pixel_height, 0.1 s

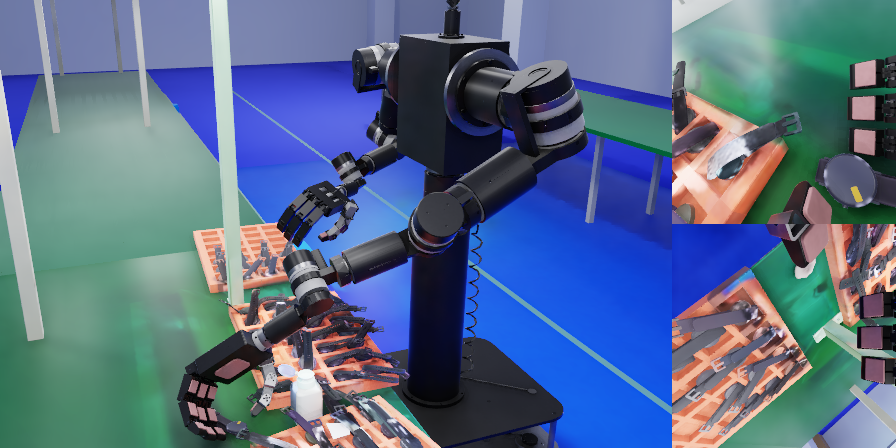R -76 782 2017, 13 64 -75, -96 -12 -26, 80, tips -30 90 162, -5 172 196, -10 197 172, -7 217 144. L -205 898 1233, 8 98 20, 76 -19 63, 70, tips -24 -97 160, -14 -169 179, -20 -193 155, -20 -210 125. Camera 945, 0 34 94, 100 0 0

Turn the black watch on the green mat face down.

R312237163500500500499i500500500r500500500 L241420045500500500493t500500499i495506495m495507496r495507496
